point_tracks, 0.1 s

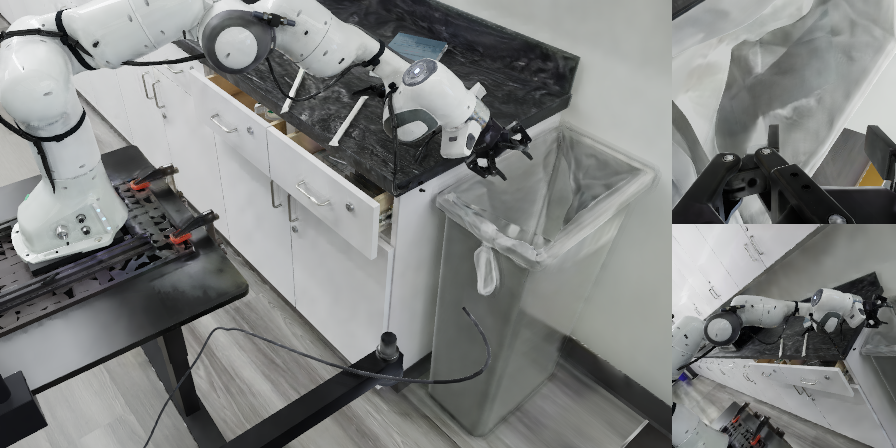R 394 -126 1335, 70 47 54, 70 -61 -38, 64. Camera 762, 0 -76 -65
0: (484.9, 136.5, 1.270)
1: (500.6, 178.6, 1.351)
2: (531.8, 153.9, 1.319)

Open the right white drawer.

0: (484.4, 134.9, 1.267)
1: (499.7, 177.3, 1.348)
2: (531.1, 152.4, 1.317)
